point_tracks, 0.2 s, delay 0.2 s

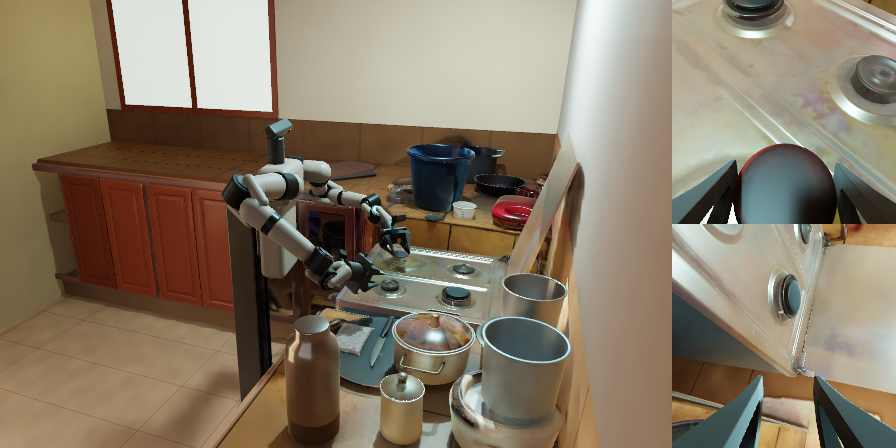R 124 158 1482, 74 21 63, 43 -88 -22, 32. L 240 104 1882, 30 77 -56, -93 10 -36, 60. Base. Camera 807, 0 -94 -34
0: (348.5, 271.6, 1.406)
1: (374.4, 285.4, 1.488)
2: (382.4, 270.3, 1.477)
10: (389.0, 227.2, 1.950)
11: (391.1, 253.4, 1.867)
12: (410.1, 250.8, 1.897)
base: (0.000, 0.000, 0.000)

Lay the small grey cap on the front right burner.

0: (348.5, 271.7, 1.406)
1: (374.4, 285.4, 1.488)
2: (382.4, 270.3, 1.477)
10: (388.4, 231.2, 1.911)
11: (392.5, 257.6, 1.835)
12: (402.5, 256.7, 1.845)
base: (0.000, 0.000, -0.001)
